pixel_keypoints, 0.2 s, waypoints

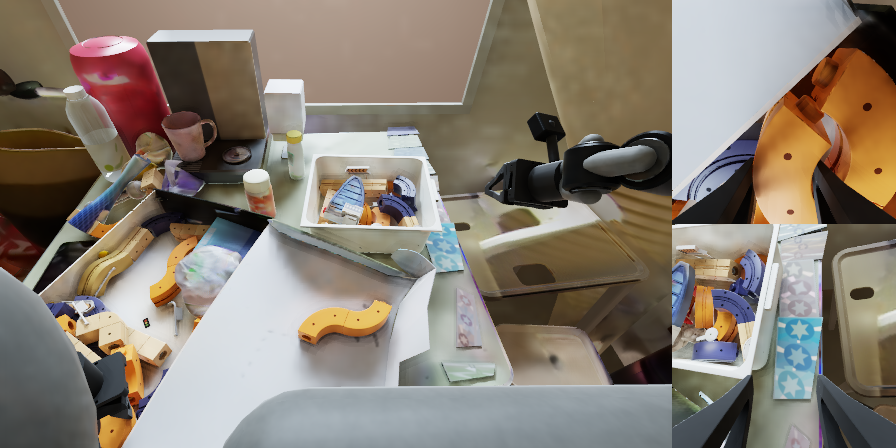R 296 -60 598, -25 3 97, 96 10 25, 41. L -317 277 472, 6 77 64, -86 36 -36, 35. Base. Camera 608, 1 -70 -71

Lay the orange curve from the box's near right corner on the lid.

R723435500648447499678454501 L218714457249794465290763463 B500500500
